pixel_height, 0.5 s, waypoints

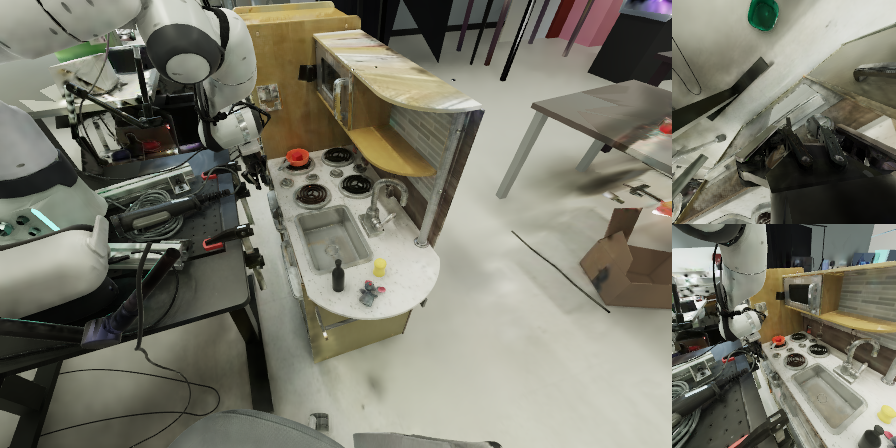R -292 698 914, 11 99 -3, 35 -1 94, 39. Camera 662, 0 71 70, 100 0 0

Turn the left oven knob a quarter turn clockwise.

R258169018501499499504
